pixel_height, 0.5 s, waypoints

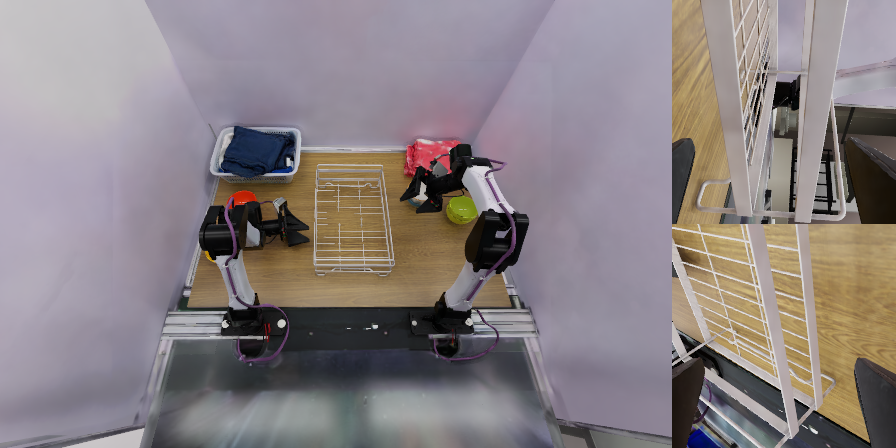R 265 784 530, -62 75 22, 75 65 -12, 85. L -99 874 462, 98 8 18, 7 -100 3, 85. Camera 952, 1 87 49, 100 -1 0

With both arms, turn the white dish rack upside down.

R406217181506503563501 L306232078500500500501
